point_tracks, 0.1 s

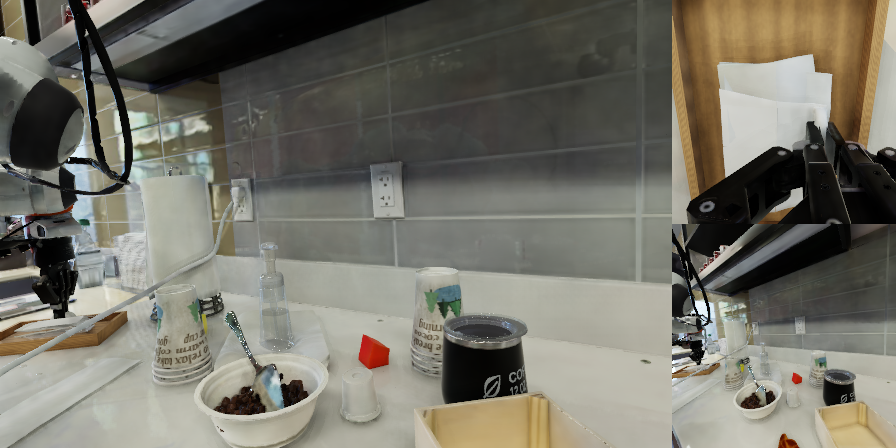R -602 196 864, 7 99 9, -12 -8 99, 9. Camera 276, -7 -99 -9
0: (54.0, 259.3, 0.854)
1: (57.4, 315.4, 0.850)
2: (64.9, 311.4, 0.878)

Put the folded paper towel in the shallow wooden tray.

0: (54.0, 259.4, 0.853)
1: (54.7, 316.9, 0.840)
2: (67.2, 310.2, 0.888)
